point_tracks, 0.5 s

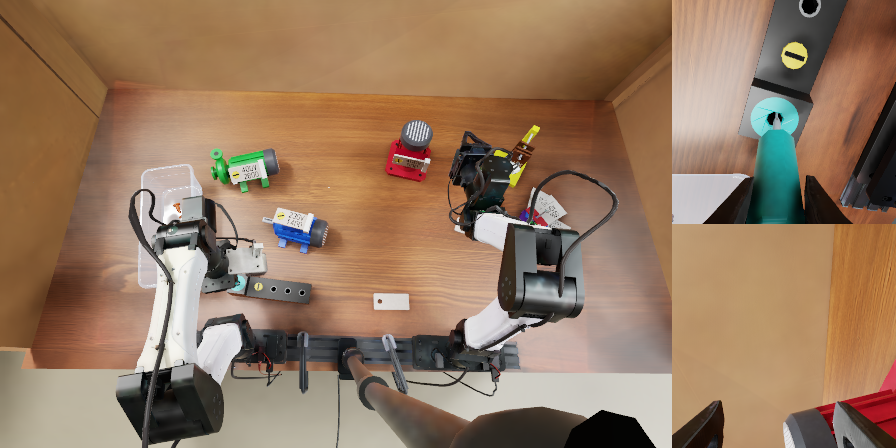R 312 -195 891, -1 -82 58, -5 58 81, 53. L -242 116 819, 1 37 93, 21 91 -36, 21. Camera 930, -1 -36 -93
0: (475.2, 180.9, 0.822)
1: (469.2, 132.3, 0.861)
2: (459.1, 155.0, 0.921)
10: (210.2, 261.2, 0.707)
11: (228.8, 285.0, 0.811)
12: (226.8, 267.2, 0.826)

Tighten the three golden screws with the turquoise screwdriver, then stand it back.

0: (475.1, 180.8, 0.822)
1: (469.2, 132.1, 0.861)
2: (459.1, 155.1, 0.921)
10: (213.4, 264.4, 0.728)
11: (231.0, 281.8, 0.837)
12: (230.0, 273.4, 0.844)
